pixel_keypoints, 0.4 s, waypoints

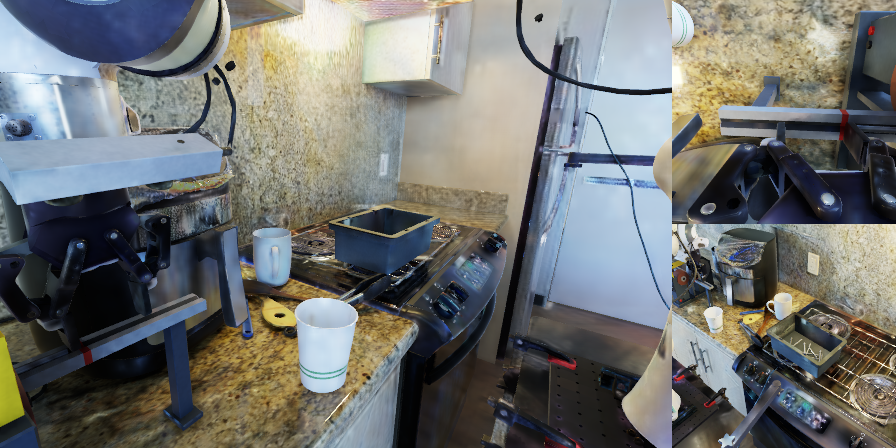R -222 96 320, -1 95 32, -56 26 -79, 56. Camera 319, 3 -97 -25

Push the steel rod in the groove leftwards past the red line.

R259423511324582503246629515
